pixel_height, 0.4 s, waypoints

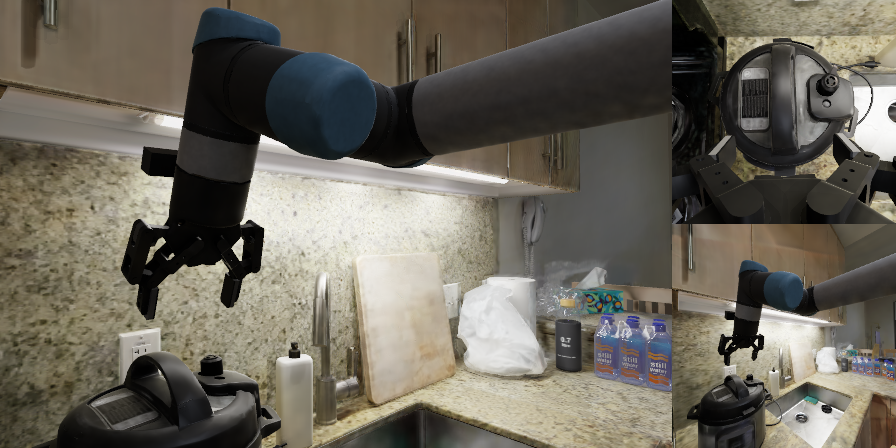R -162 79 489, -25 92 30, 73 -2 68, 85. Camera 436, 0 -2 100, 100 0 0

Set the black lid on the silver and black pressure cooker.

done
